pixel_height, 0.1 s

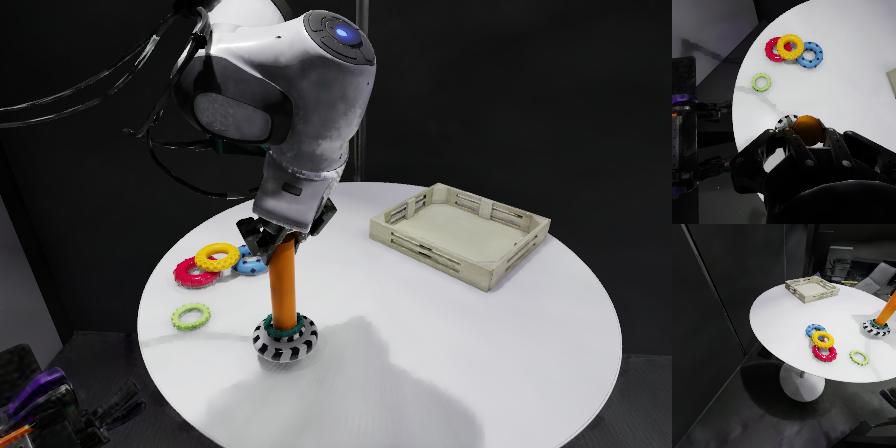R -85 344 541, -27 88 40, 83 0 55, 39. Camera 528, 0 48 87, 100 1 0

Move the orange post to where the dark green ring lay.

R277244194502499502461
